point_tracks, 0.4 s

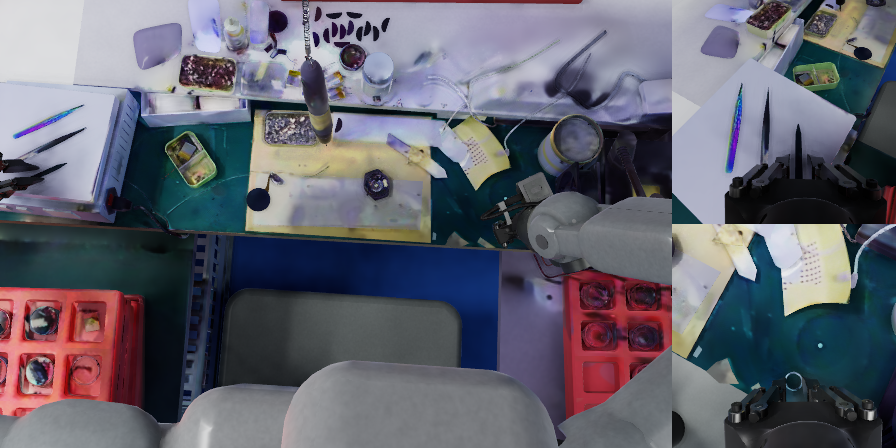R 292 3 1340, -9 0 100, 90 -43 8, 20. L -481 -80 1217, 52 -9 85, 44 88 -17, 21. Camera 1328, 0 -19 -98
0: (524.8, 225.7, 1.220)
1: (491.7, 230.5, 1.338)
2: (511.9, 220.6, 1.342)
10: (-34.1, 177.1, 1.115)
11: (40.4, 185.4, 1.213)
12: (30.9, 163.0, 1.220)

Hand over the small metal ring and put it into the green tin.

0: (527.1, 225.3, 1.204)
1: (493.9, 230.0, 1.321)
2: (512.9, 220.6, 1.325)
10: (-36.7, 175.0, 1.097)
11: (39.1, 183.8, 1.196)
12: (29.3, 160.8, 1.203)
